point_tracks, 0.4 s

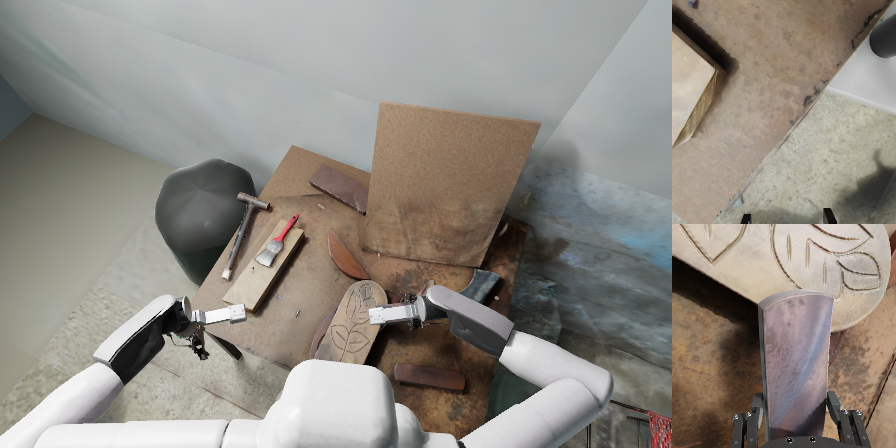R 219 261 1175, -4 26 97, -10 -96 25, 60. L -380 337 1137, -2 49 87, 27 84 -47, 69. Camera 1260, 2 -49 -87
0: (419.5, 309.7, 1.059)
1: (411.7, 325.6, 1.165)
2: (407.8, 298.1, 1.185)
10: (191.1, 330.4, 1.032)
11: (205.5, 356.6, 1.116)
12: (201.9, 326.2, 1.158)

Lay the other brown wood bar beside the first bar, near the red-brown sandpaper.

0: (436.6, 316.4, 1.058)
1: (426.3, 328.4, 1.166)
2: (425.0, 307.5, 1.182)
10: (191.1, 330.5, 1.032)
11: (205.6, 356.9, 1.116)
12: (202.0, 326.2, 1.158)
